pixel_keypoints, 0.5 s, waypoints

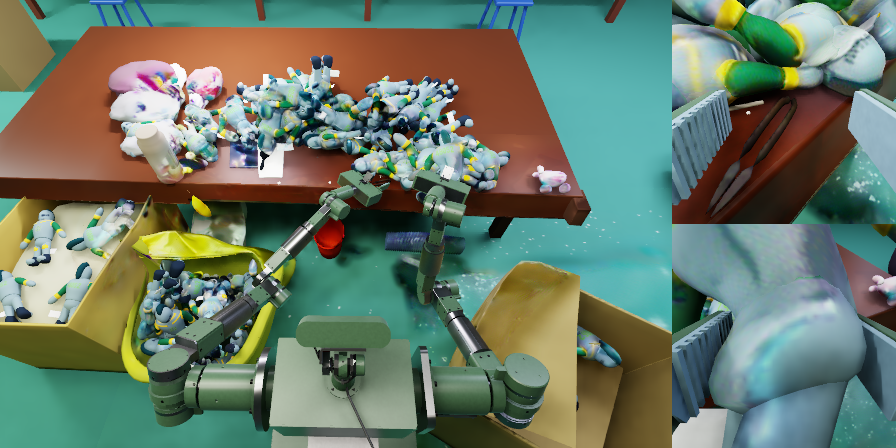R 355 -150 1162, 43 -38 82, 88 38 -28, 62. L 165 -165 1400, 70 -30 65, 67 60 -44, 69. Camera 1384, -2 -57 -82

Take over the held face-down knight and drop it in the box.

R604446500605426495618433505 L525447504552443508537427503
